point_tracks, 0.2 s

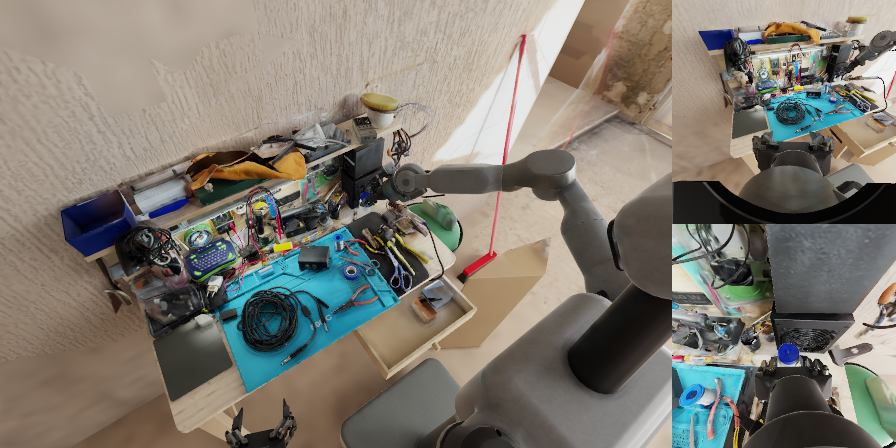R 116 -84 1285, -36 17 92, 78 -48 40, 50. L -156 390 722, -15 -23 96, 98 -15 12, 89. Camera 1005, 0 -63 -77
0: (381.6, 194.0, 1.175)
1: (359.5, 206.1, 1.271)
2: (373.1, 197.9, 1.299)
10: (259.5, 455.6, 0.606)
11: (288.8, 400.3, 0.728)
12: (237.4, 411.3, 0.715)

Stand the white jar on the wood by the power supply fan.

0: (385.8, 192.8, 1.193)
1: (365.2, 203.8, 1.292)
2: (375.9, 197.3, 1.314)
